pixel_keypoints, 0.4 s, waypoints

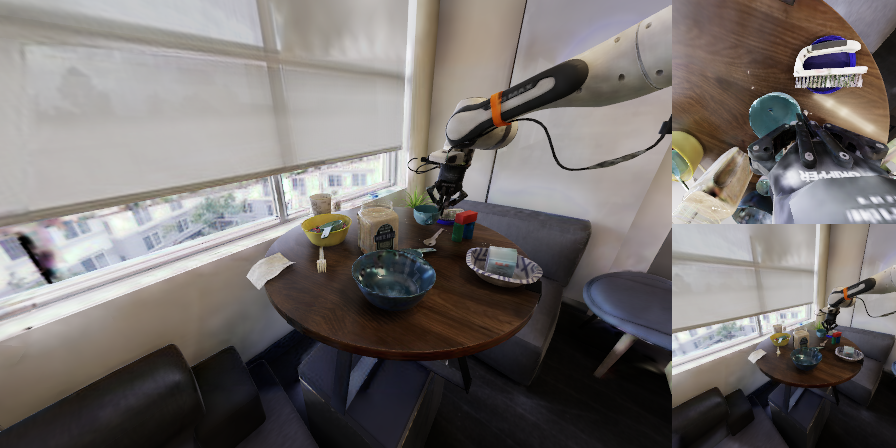R 365 -42 780, -8 90 43, 95 20 -25, 5. Camera 348, -7 -92 -38

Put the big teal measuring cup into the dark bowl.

R616414477604466475608467478
